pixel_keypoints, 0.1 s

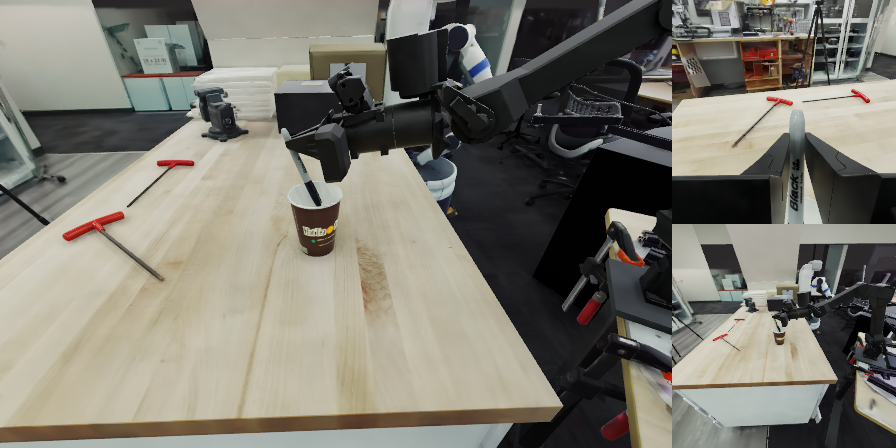R -60 -119 437, -96 7 27, 18 -55 81, 8. Camera 334, -1 -83 -56

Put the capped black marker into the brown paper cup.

R540373514458394520462388505
